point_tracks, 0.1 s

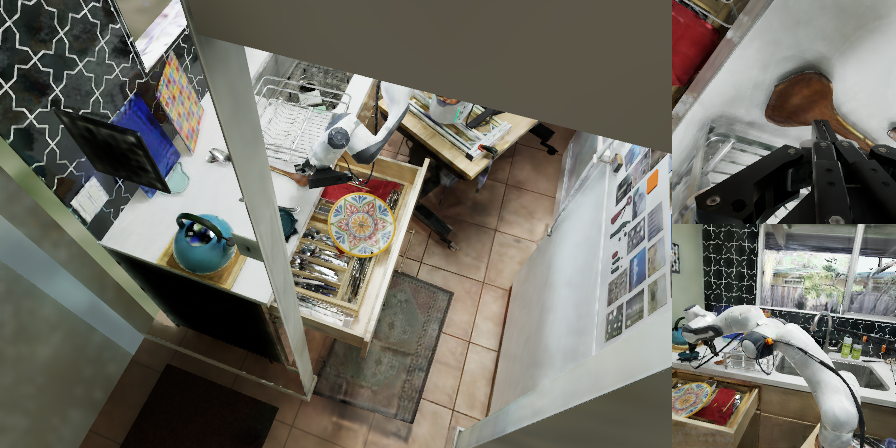R -112 -188 1721, -35 20 91, -91 17 -39, 0. Camera 1693, -1 -51 -86
0: (315.7, 162.4, 1.611)
1: (308.1, 172.6, 1.725)
2: (302.9, 173.3, 1.717)

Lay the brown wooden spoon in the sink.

0: (315.1, 166.2, 1.620)
1: (306.9, 174.7, 1.733)
2: (301.8, 175.4, 1.725)
